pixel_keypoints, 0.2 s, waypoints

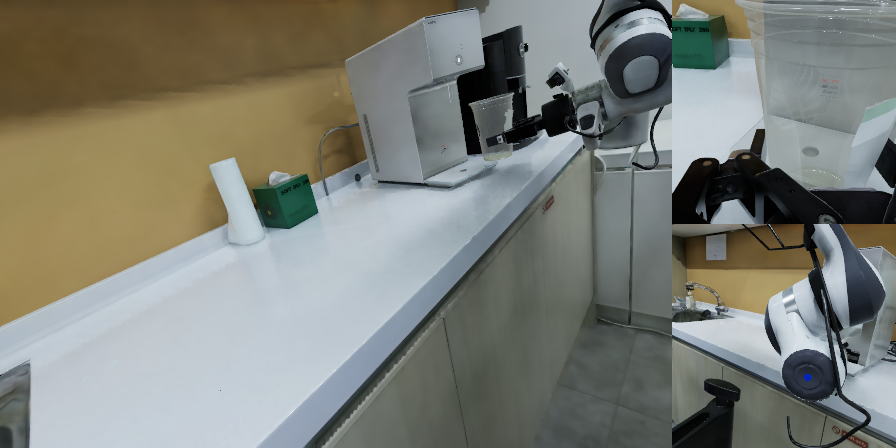R 371 -202 797, -74 19 65, 55 -39 74, 74. Camera 254, -26 -91 -31

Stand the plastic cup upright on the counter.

R713339488652373488658363484
